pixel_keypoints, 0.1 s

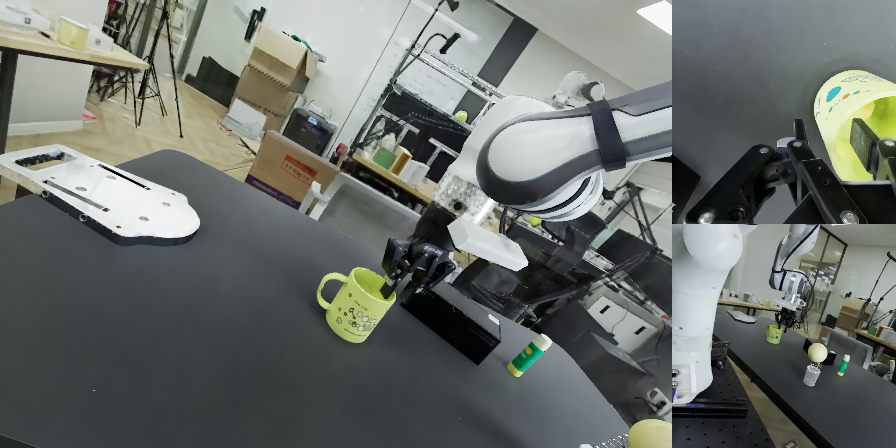R 103 118 568, -47 82 32, -83 -29 -48, 35. Camera 343, 48 -80 -36

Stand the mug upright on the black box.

R591526518562610520541603525
